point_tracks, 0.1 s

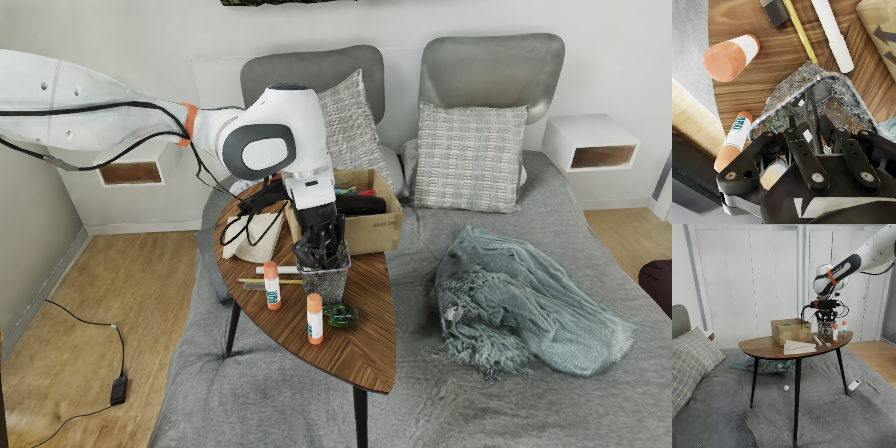R -17 86 873, 16 87 46, 55 -46 69, 35. Camera 652, 0 -82 -58
0: (315.9, 213.6, 0.818)
1: (318.9, 277.2, 0.854)
2: (335.1, 262.0, 0.892)

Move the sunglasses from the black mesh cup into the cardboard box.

0: (315.9, 214.7, 0.820)
1: (319.5, 277.6, 0.857)
2: (334.7, 263.5, 0.892)
